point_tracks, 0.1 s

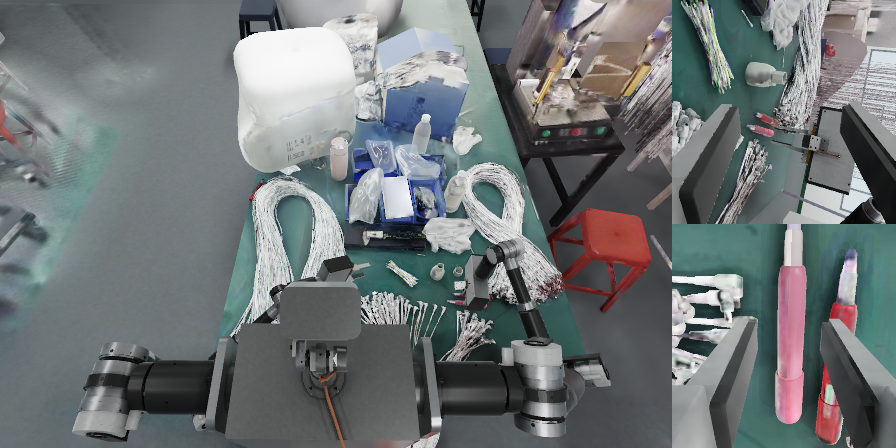R 436 247 1320, 1 56 83, 13 -83 55, 25. L 86 147 1243, 84 -15 53, 30 -69 -66, 41. Camera 1301, 0 -55 -84
0: (476.1, 282.1, 1.220)
1: (466.2, 303.9, 1.308)
2: (465.5, 291.5, 1.333)
10: (331.2, 278.9, 1.179)
11: (366.6, 264.6, 1.222)
12: (359.9, 276.4, 1.263)

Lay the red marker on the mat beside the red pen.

0: (477.5, 280.2, 1.209)
1: (467.2, 301.8, 1.297)
2: (466.6, 289.7, 1.321)
10: (331.2, 278.9, 1.179)
11: (366.6, 264.6, 1.223)
12: (359.8, 276.4, 1.263)
